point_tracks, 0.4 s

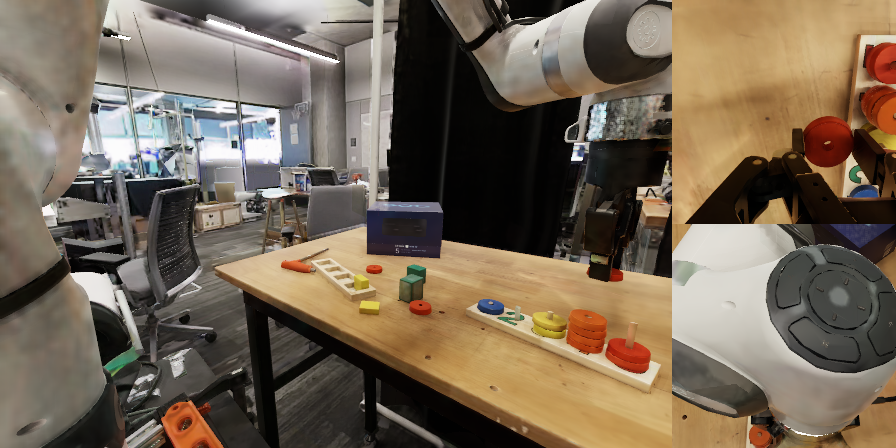R 369 61 417, 3 98 20, -81 14 -56, 36. Camera 254, -2 -98 -21
0: (620.2, 180.3, 0.392)
1: (612.4, 264.4, 0.433)
2: (599.5, 273.6, 0.401)

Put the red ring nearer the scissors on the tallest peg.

0: (648.2, 185.7, 0.341)
1: (631.6, 284.3, 0.371)
2: (627.3, 288.6, 0.359)
